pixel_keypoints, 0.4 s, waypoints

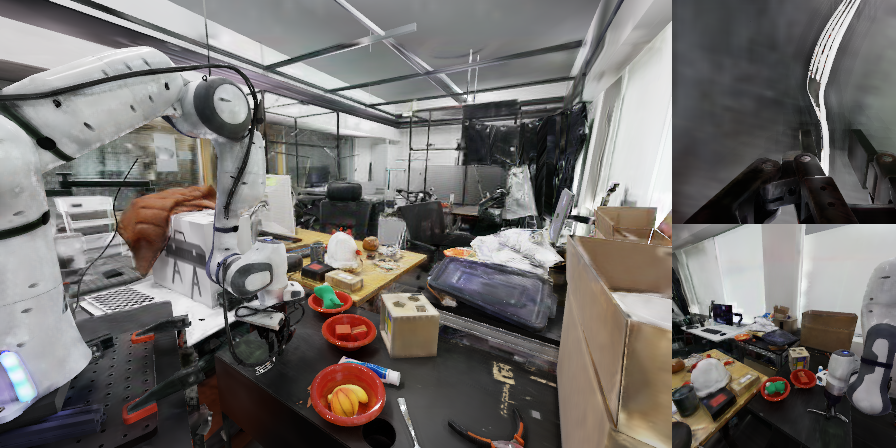R -182 380 813, 0 98 20, -93 -8 35, 28. Camera 558, 0 -98 -20

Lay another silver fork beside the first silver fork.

R439633501449691499433684503
